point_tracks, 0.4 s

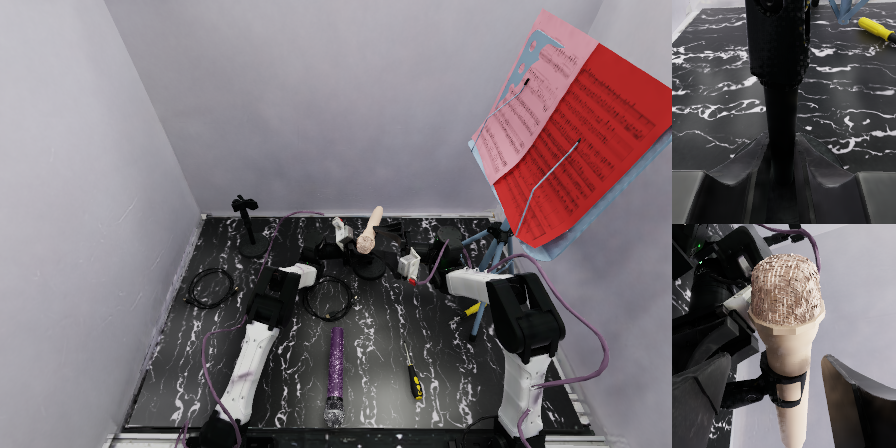R 113 49 888, -99 -10 6, 5 -87 -48, 67. L 109 97 1024, 100 -8 -4, 3 75 -66, 16. Camera 885, 0 -69 -73
0: (419.6, 245.9, 0.880)
1: (374.5, 254.4, 0.909)
2: (378.1, 228.2, 0.867)
10: (332.7, 256.7, 1.030)
11: (370.3, 258.5, 1.012)
12: (369.1, 249.4, 1.036)

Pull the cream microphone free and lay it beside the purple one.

0: (406.8, 241.2, 0.878)
1: (362.2, 247.1, 0.908)
2: (365.2, 224.2, 0.868)
10: (332.6, 259.3, 1.036)
11: (369.7, 259.4, 1.024)
12: (369.1, 254.5, 1.038)
